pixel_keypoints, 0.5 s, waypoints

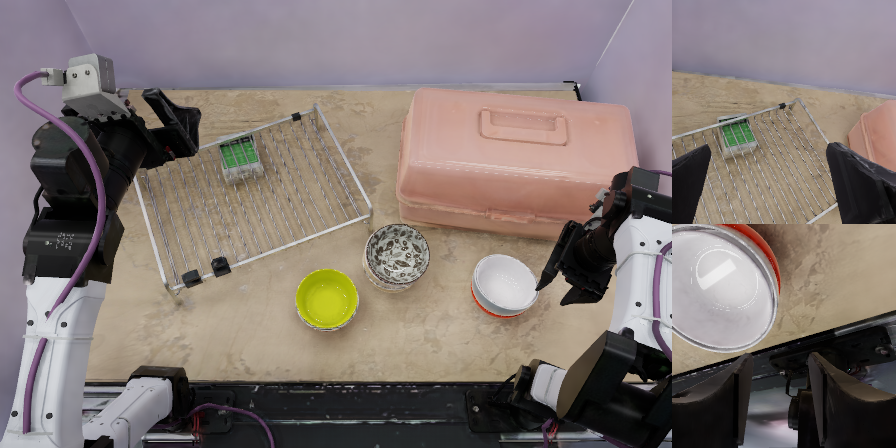R 367 109 868, -8 38 92, 85 52 -14, 41. L -240 -151 724, 15 -80 58, 94 -6 -32, 88. Camera 966, -2 -48 -88

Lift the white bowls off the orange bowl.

R725581587681600575709625575 L297435500
